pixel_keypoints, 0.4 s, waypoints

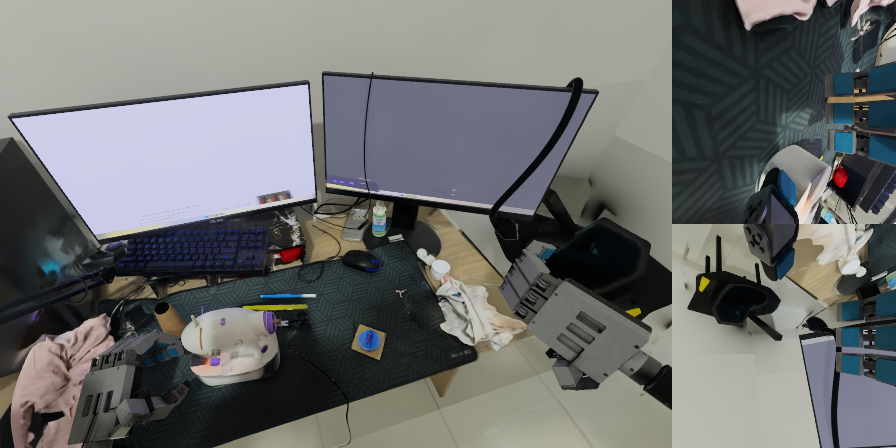R 415 147 605, 67 -17 72, 41 89 -18, 72, tips -99 -54 143, -120 -142 145, -93 -158 142, -66 -175 139. L -341 321 686, 36 36 86, -61 -61 51, 53, tips -100 62 138, -108 129 141, -79 142 138, -50 153 133. Base. Camera 743, -1 -75 -66

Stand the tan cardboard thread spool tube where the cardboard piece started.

R705653500704580501732652499t500500500i500501500m500500500r500500500 L263702502303671508329695527t500500500i500500500m500500500r500500500 B500500500
